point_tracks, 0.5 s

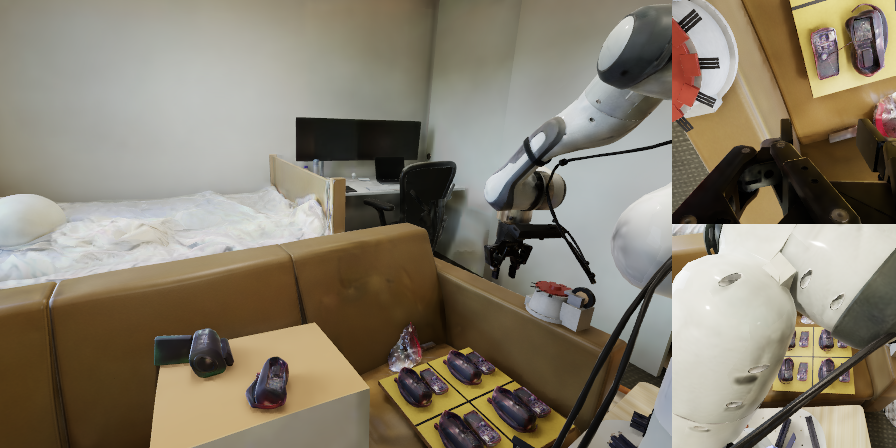R 498 151 970, -2 96 28, -99 2 -16, 48. Camera 776, 0 -96 -28
0: (510.4, 236.5, 0.937)
1: (513.7, 274.3, 0.976)
2: (493.0, 275.4, 0.965)

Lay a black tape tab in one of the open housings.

0: (530.1, 224.7, 0.954)
1: (533.3, 263.2, 0.987)
2: (512.8, 263.6, 0.977)
